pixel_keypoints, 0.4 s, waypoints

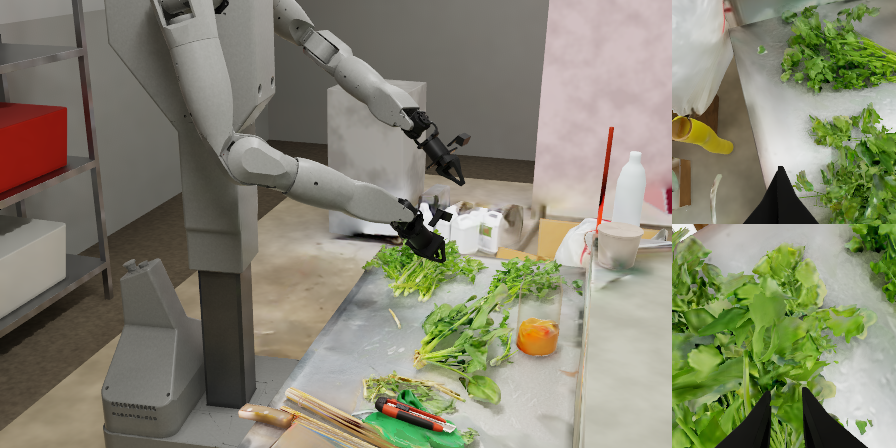R 282 94 2140, 56 56 61, 56 29 -78, 19. L 358 -121 2254, 60 79 -12, -55 30 -78, 0. Base. Head -17 66. Camera 893, 0 -94 -34

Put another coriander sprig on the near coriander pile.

R581515500599549499606554502 L598389500622438500625436500 B500500500
